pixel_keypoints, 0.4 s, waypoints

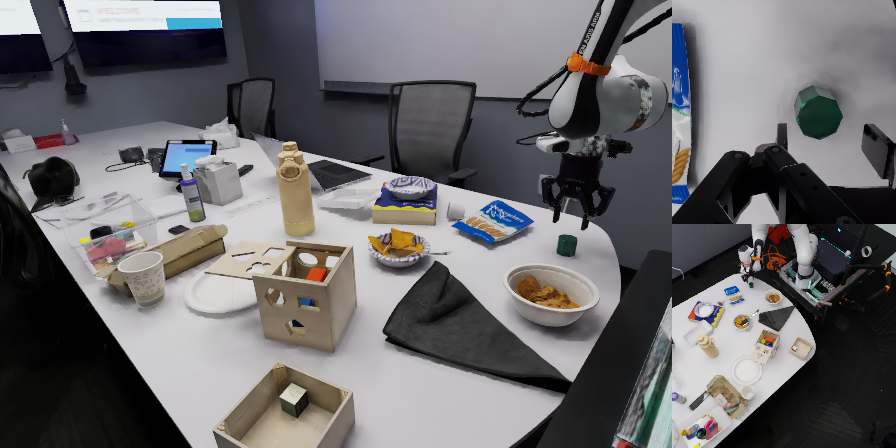R 533 -4 863, 10 90 42, 60 28 -75, 57. Camera 483, -8 -90 -42

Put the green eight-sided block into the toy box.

R740435512716498520748519504
